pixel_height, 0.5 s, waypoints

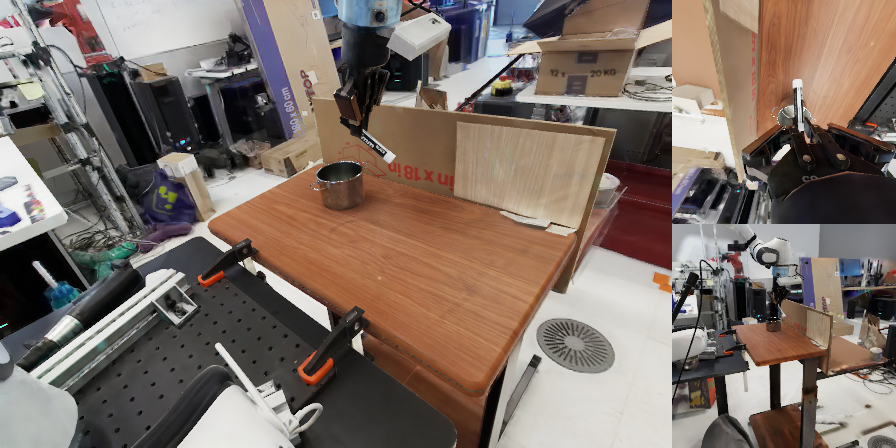R 16 197 613, -16 97 18, -54 6 -84, 16. Camera 361, -7 54 84, 99 13 0

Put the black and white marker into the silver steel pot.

R325120173510505523485
